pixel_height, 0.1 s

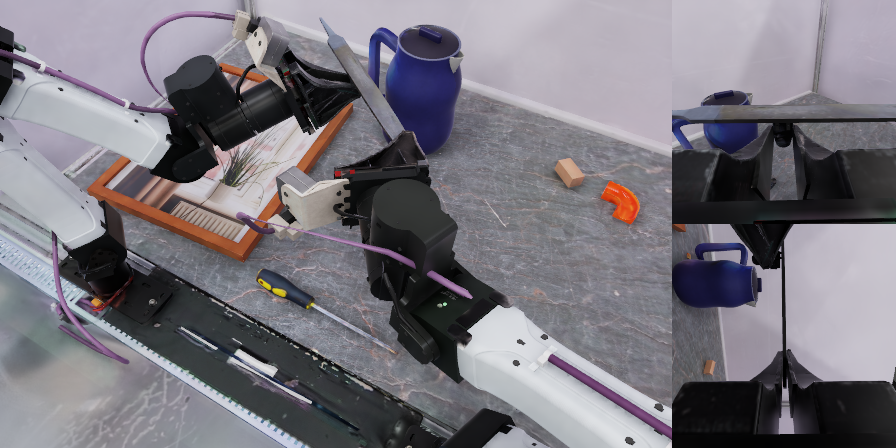R 76 415 451, -10 0 100, 0 -100 -1, 4. L 20 434 590, 89 -30 35, 37 -1 -93, 19. Camera 716, 0 78 62, 100 0 0

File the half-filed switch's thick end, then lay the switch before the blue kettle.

R401142301500500500496 L354080288500501501481
